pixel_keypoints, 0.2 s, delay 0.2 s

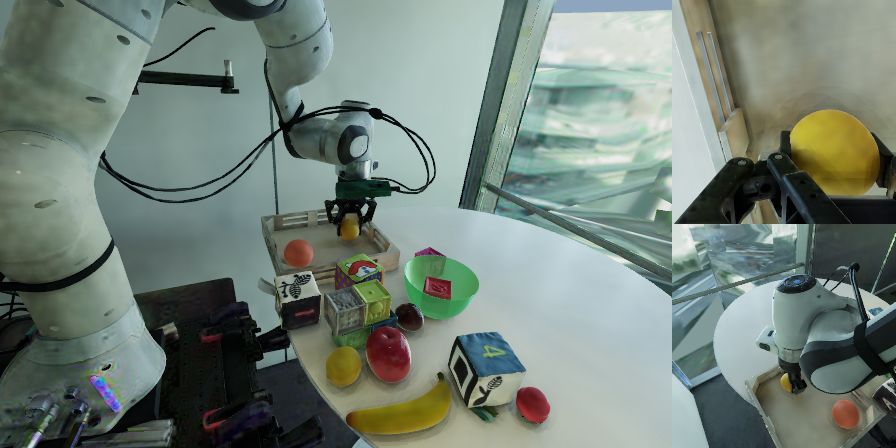R 36 22 927, -3 88 47, -99 5 -16, 55. Camera 493, 4 -88 -47

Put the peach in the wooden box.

R516453503520511499508512507
